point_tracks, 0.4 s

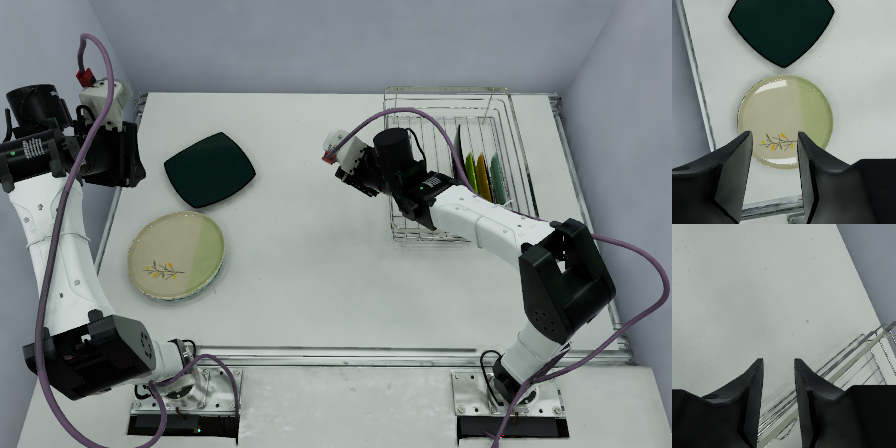R 40 -113 960, -57 -33 75, 47 -88 -3, 24. L -353 -95 804, 14 -25 96, 98 17 -10, 36. Camera 962, 0 -49 -87
0: (394.7, 184.2, 0.869)
1: (350.4, 178.3, 0.960)
2: (360.5, 159.2, 0.959)
10: (83.3, 179.2, 0.689)
11: (144.7, 170.8, 0.802)
12: (113.9, 165.7, 0.807)

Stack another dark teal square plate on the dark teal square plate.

0: (424.1, 185.4, 0.841)
1: (382.0, 179.0, 0.942)
2: (396.5, 162.3, 0.944)
10: (83.2, 179.2, 0.689)
11: (144.7, 170.8, 0.802)
12: (114.1, 165.7, 0.807)
